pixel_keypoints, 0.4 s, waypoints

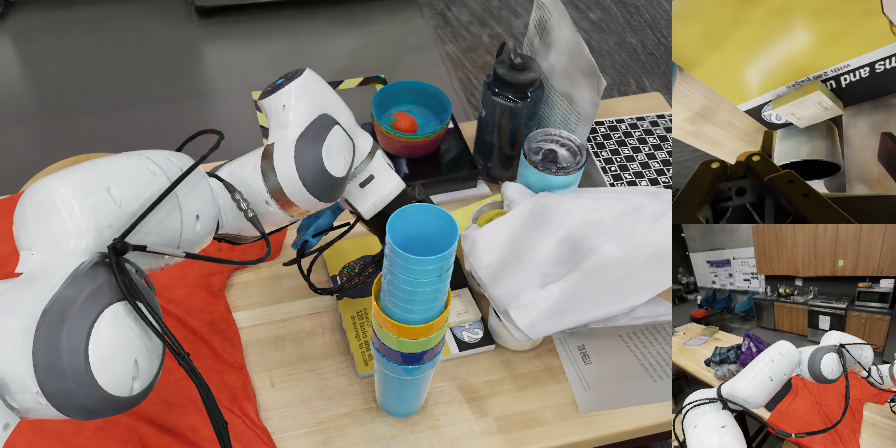R 136 63 1136, 58 68 45, 35 -71 62, 75. Camera 983, 0 -65 -76

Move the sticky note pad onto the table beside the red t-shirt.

R576535522613663521631581521
